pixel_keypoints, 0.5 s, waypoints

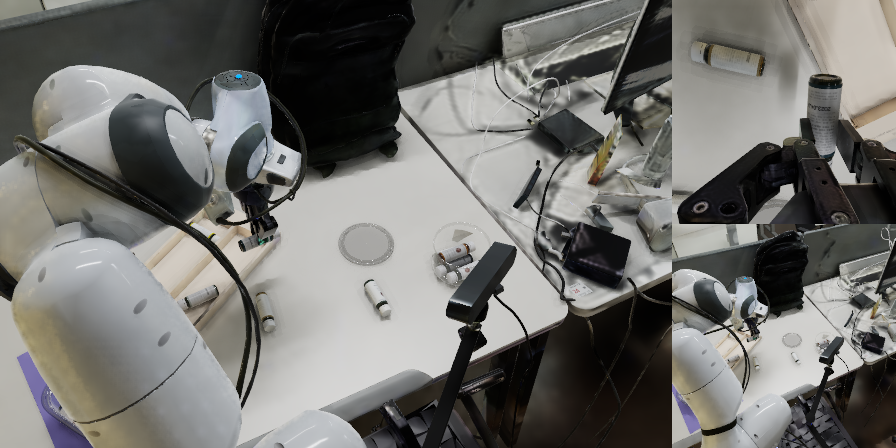R -144 17 1152, -1 67 75, -49 -66 58, 20. Camera 1002, 0 -66 -75

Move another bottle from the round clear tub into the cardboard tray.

R370477523382548525377531520
